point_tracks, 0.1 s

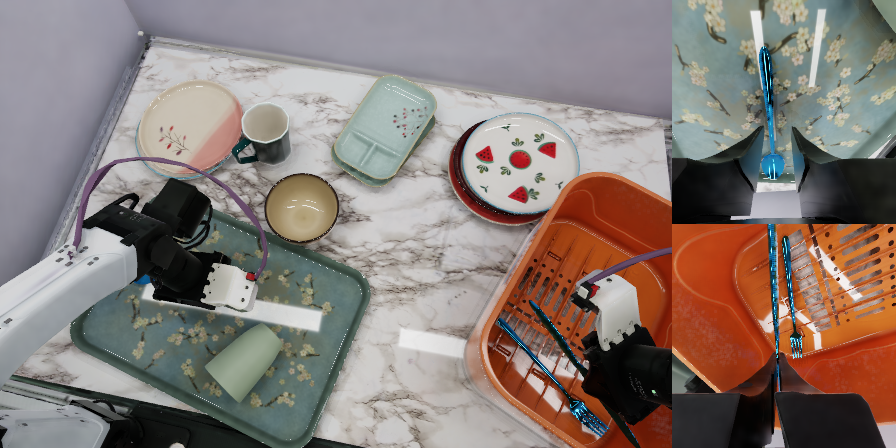R 328 204 556, -23 13 96, 86 -44 27, 3. L -241 107 728, 19 43 88, -20 90 -39, 32. Camera 751, -1 -36 -93
0: (684.2, 407.5, 0.441)
1: (583.9, 386.2, 0.553)
2: (596.1, 376.9, 0.559)
10: (153.5, 262.9, 0.622)
11: (188.3, 302.4, 0.718)
12: (198.4, 273.0, 0.738)

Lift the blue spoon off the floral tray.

0: (646.4, 393.9, 0.508)
1: (561.2, 378.4, 0.618)
2: (570.7, 371.1, 0.625)
10: (159.1, 263.5, 0.637)
11: (193.8, 300.1, 0.735)
12: (203.5, 271.0, 0.754)
